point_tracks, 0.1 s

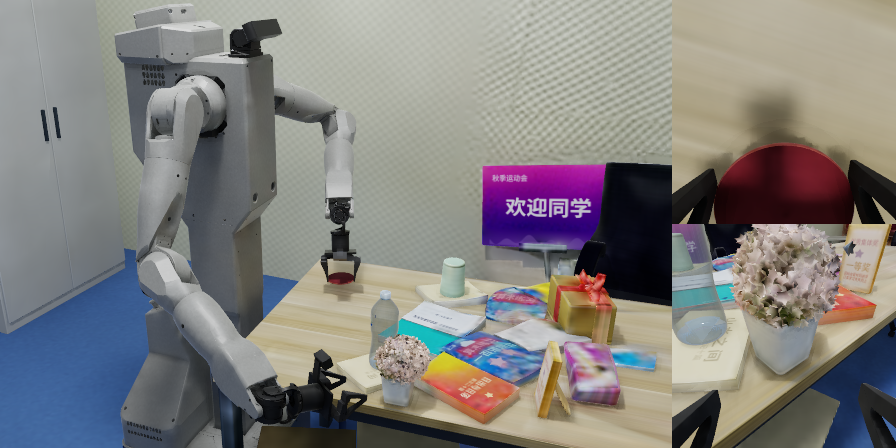R 36 380 1500, 85 -4 52, 51 29 -81, 89. L 16 176 2116, 2 99 11, -100 2 2, 82. Camera 948, 0 -94 -34
0: (306.1, 398.5, 1.437)
1: (339.7, 377.9, 1.544)
2: (364.7, 401.4, 1.455)
10: (340.4, 241.7, 2.103)
11: (325.3, 278.5, 2.117)
12: (356.8, 278.1, 2.115)

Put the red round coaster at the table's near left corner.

0: (306.1, 398.5, 1.437)
1: (339.6, 377.8, 1.544)
2: (364.8, 401.5, 1.455)
10: (338.1, 238.9, 2.142)
11: (323.5, 274.7, 2.159)
12: (353.2, 274.5, 2.159)
